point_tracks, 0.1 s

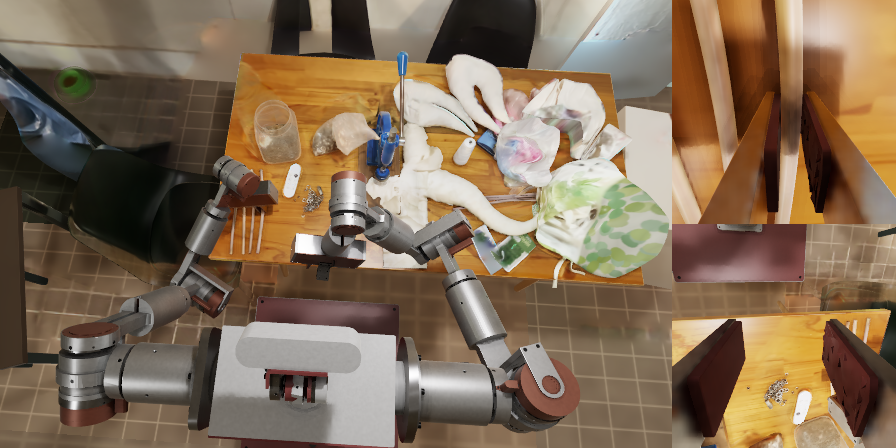R -44 97 1053, -22 32 92, -97 -12 -19, 39. L -235 -50 1379, 16 31 94, 99 -7 -15, 9. Camera 1312, 0 -32 -95
0: (327.9, 251.2, 0.943)
1: (329.6, 265.4, 1.059)
2: (305.8, 262.9, 1.047)
10: (248.8, 194.0, 1.267)
11: (266.4, 207.9, 1.377)
12: (257.6, 208.6, 1.382)

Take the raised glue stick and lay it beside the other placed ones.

0: (327.9, 251.2, 0.943)
1: (329.9, 265.4, 1.059)
2: (305.7, 262.9, 1.047)
10: (248.0, 194.3, 1.268)
11: (264.4, 208.1, 1.379)
12: (258.4, 208.6, 1.382)
